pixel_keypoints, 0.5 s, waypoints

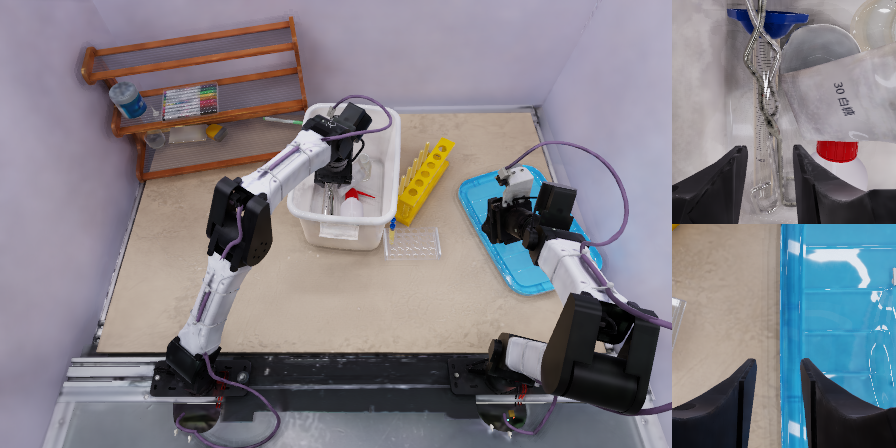R 355 -1 922, -21 -30 93, 96 -27 13, 30. L -12 -104 1001, -7 6 100, 100 6 6, 33. Camera 898, -2 -50 -87

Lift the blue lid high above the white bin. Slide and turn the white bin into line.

R689525500647501500664493498 L506411360518415377491413378
